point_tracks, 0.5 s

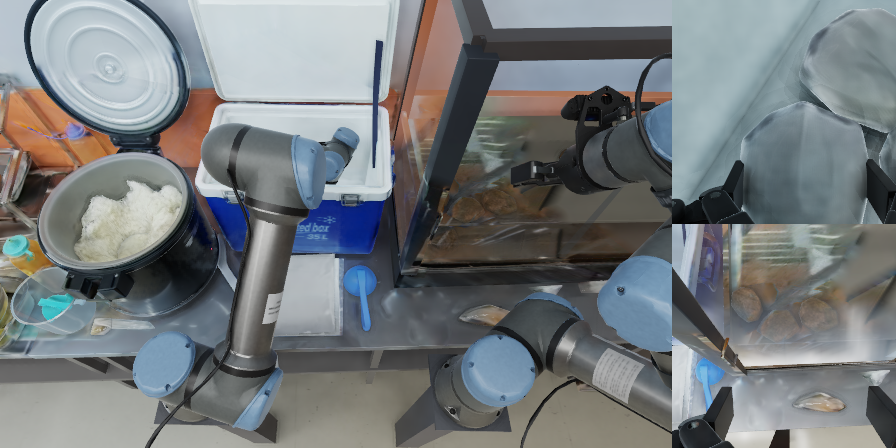R 354 -71 696, -1 6 100, 100 3 1, 88. L -99 -29 1318, -43 70 57, -49 -71 51, 78. Camera 1159, -1 -54 -84
0: (585.1, 168.7, 0.576)
1: (510.5, 181.8, 0.695)
2: (572.8, 183.5, 0.696)
10: (320.8, 187.2, 1.250)
11: (299.1, 204.7, 1.343)
12: (312.7, 225.6, 1.293)

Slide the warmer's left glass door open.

10: (317.9, 176.1, 1.213)
11: (297.0, 196.3, 1.306)
12: (312.0, 216.6, 1.255)
